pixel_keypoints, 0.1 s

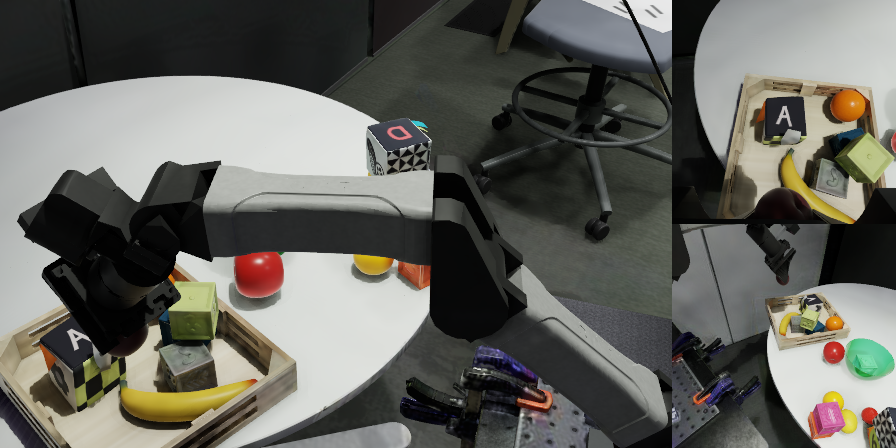R -227 116 863, -45 28 85, 67 -51 53, 44. Camera 822, 0 -79 -62

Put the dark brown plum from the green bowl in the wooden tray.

R315676502269723509305683497
